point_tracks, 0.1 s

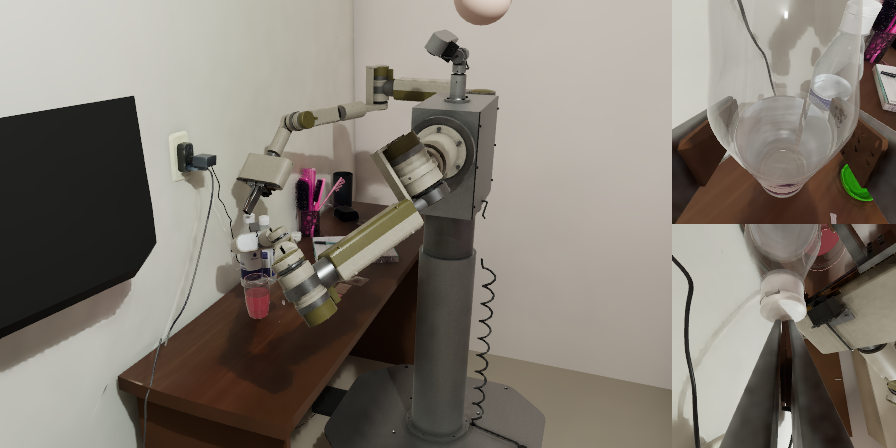R -248 -43 1827, -36 87 -34, 87 17 -47, 0. L -248 64 1871, -35 14 93, 92 -15 37, 65. Camera 878, 0 -94 -34
0: (264.9, 173.1, 1.868)
1: (245.4, 208.3, 1.832)
2: (251.0, 209.5, 1.822)
10: (260.3, 241.5, 1.760)
11: (264.5, 243.8, 1.887)
12: (236.0, 248.5, 1.855)

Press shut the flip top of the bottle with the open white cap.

0: (265.7, 170.1, 1.868)
1: (246.5, 205.6, 1.833)
2: (252.2, 206.7, 1.823)
10: (261.3, 240.3, 1.762)
11: (259.1, 243.5, 1.882)
12: (244.3, 245.8, 1.866)
